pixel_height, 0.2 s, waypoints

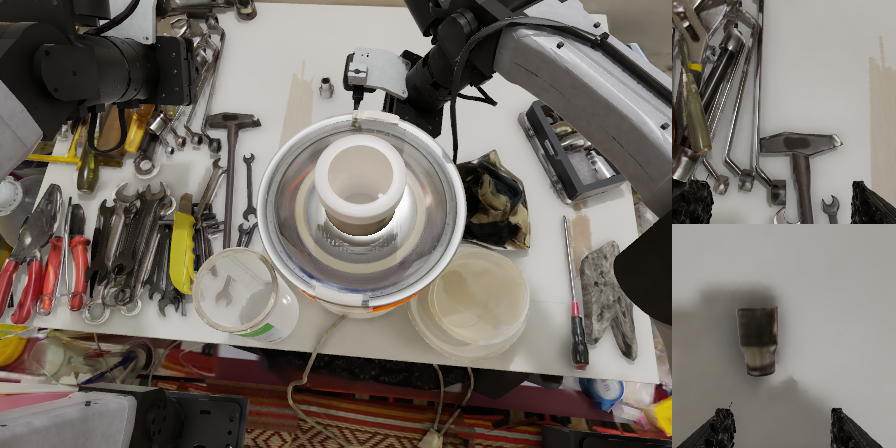R 50 527 330, -41 91 8, 16 -1 99, 39. L -213 414 340, 6 78 62, 100 0 -9, 56. Camera 600, -4 94 33, 100 4 0

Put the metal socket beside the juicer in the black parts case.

R373130071499492505501 L173071186500500500501
